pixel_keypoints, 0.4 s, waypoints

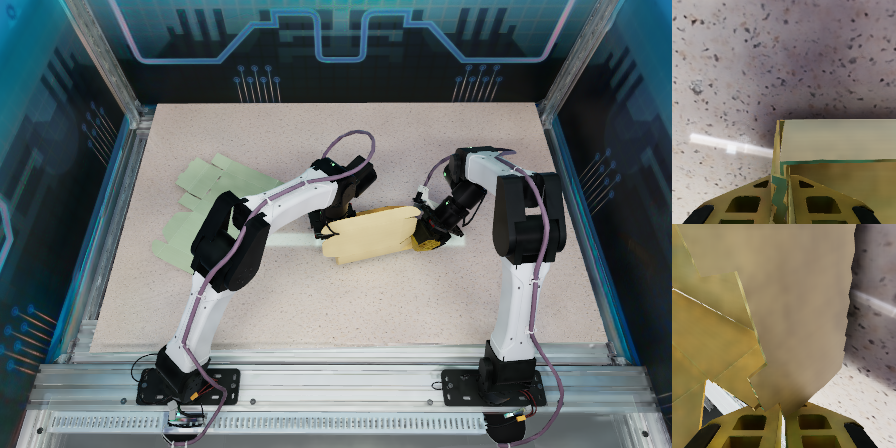R 186 51 1018, -58 70 42, 76 28 59, 0. L -9 23 1043, -4 42 91, 98 -17 12, 6. Camera 946, 0 -50 -86

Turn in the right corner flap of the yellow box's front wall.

R613428508570468528575471528 L500485499502519497494521498
